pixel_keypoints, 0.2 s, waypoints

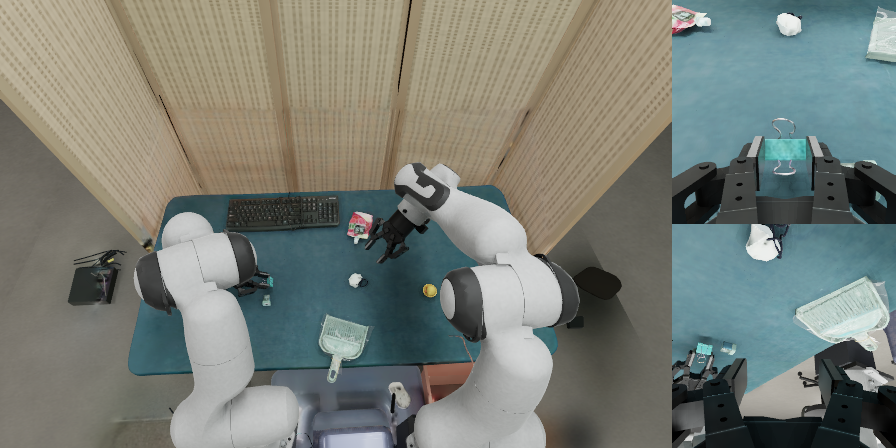R 121 88 1137, -60 72 35, 56 69 -46, 50. L -247 193 1252, 86 22 46, 8 83 -55, 29. Camera 1193, 1 -57 -82

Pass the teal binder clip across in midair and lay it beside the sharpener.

R565502491532529495547558490 L394579514428592519428584506
